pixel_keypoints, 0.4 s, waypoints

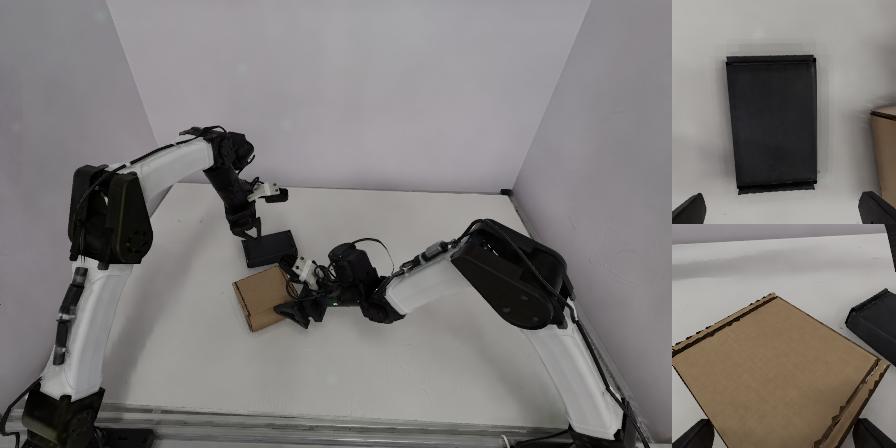R -105 153 763, -88 12 46, 28 -65 71, 80. L -201 6 856, 26 68 69, 31 62 -72, 88. Camera 675, 1 -75 -66

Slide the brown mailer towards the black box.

R497607501441638504459586505 L396448501422525499416481504
